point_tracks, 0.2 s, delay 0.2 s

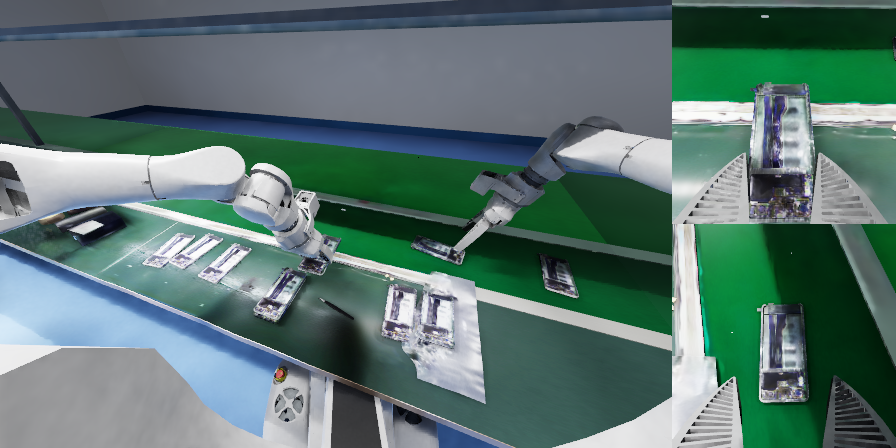R 396 41 767, -31 62 72, 55 -50 67, 100. L -55 92 697, 18 42 89, 94 19 -28, 73. Base. Camera 572, -1 -81 -59
0: (492.7, 211.9, 0.680)
1: (459.1, 248.2, 0.726)
2: (466.9, 227.5, 0.807)
10: (303.8, 241.2, 0.590)
11: (331.8, 260.3, 0.684)
12: (301.6, 252.8, 0.710)
base: (0.000, 0.000, 0.000)

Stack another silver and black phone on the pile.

0: (492.8, 211.8, 0.680)
1: (459.1, 248.3, 0.726)
2: (467.0, 227.4, 0.807)
10: (288.8, 249.9, 0.564)
11: (318.8, 267.9, 0.659)
12: (290.3, 260.4, 0.683)
